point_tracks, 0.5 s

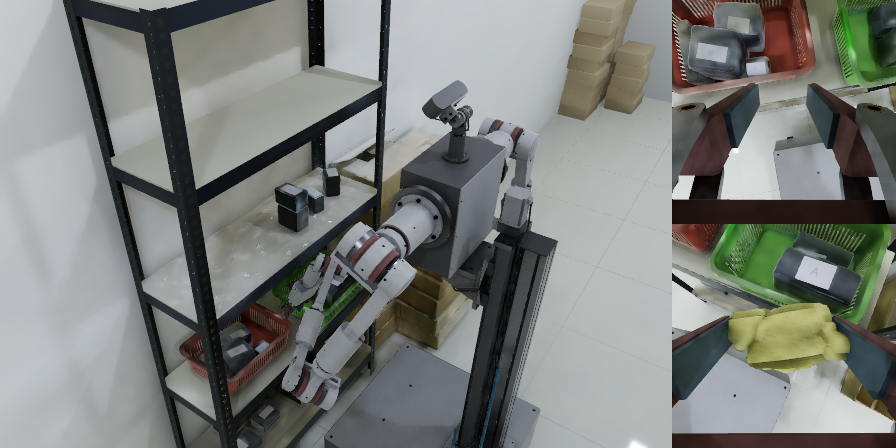R 136 160 2170, -53 64 56, 19 -55 81, 77. L -139 283 1909, -29 56 77, 72 -40 57, 43. Camera 1145, 0 -83 -56
0: (392.2, 247.6, 2.103)
1: (371.2, 275.9, 2.130)
2: (374.9, 259.8, 2.209)
10: (302.2, 294.0, 1.816)
11: (300.3, 306.9, 1.927)
12: (285.5, 316.4, 1.891)

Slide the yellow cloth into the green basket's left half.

0: (392.5, 247.3, 2.104)
1: (371.7, 275.8, 2.132)
2: (375.4, 259.4, 2.211)
10: (289.2, 324.9, 1.868)
11: (283.2, 334.9, 1.976)
12: (271.6, 344.2, 1.941)
